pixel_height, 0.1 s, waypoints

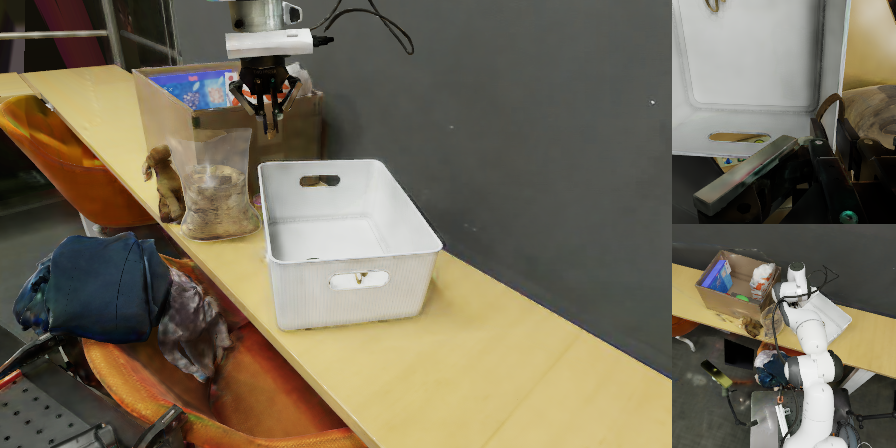R -113 272 768, 7 100 3, -97 7 -22, 15. Camera 549, 2 54 84, 100 -5 0

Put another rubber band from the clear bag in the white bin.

R279134267497491506485
